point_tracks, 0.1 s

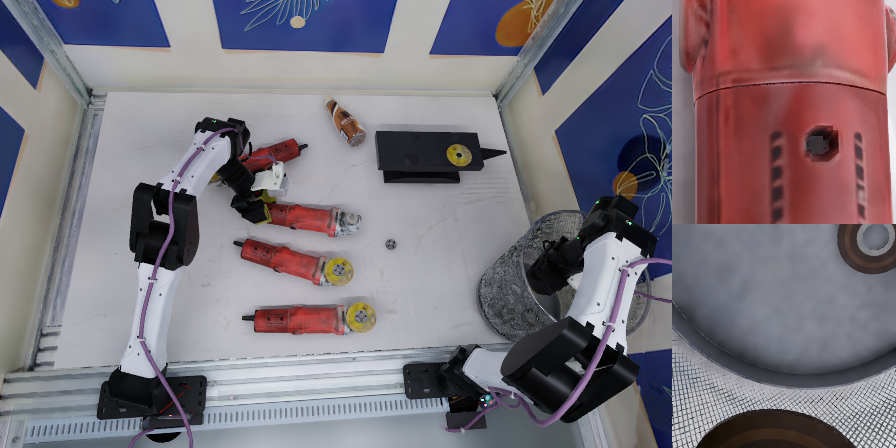R 418 101 837, -3 34 94, -68 68 -27, 42. L -159 -31 974, 50 61 62, -12 76 -64, 50. Camera 925, 9 -39 -91
0: (571.8, 257.5, 0.724)
1: (546.2, 262.1, 0.845)
2: (529.8, 283.7, 0.828)
10: (237.8, 177.2, 0.899)
11: (266.6, 222.0, 0.951)
12: (273.3, 200.7, 0.996)

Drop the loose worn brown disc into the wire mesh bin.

0: (568.3, 259.5, 0.739)
1: (541.1, 267.1, 0.859)
2: (527.0, 286.1, 0.841)
10: (237.9, 177.2, 0.899)
11: (268.7, 215.5, 0.964)
12: (271.4, 206.7, 0.983)
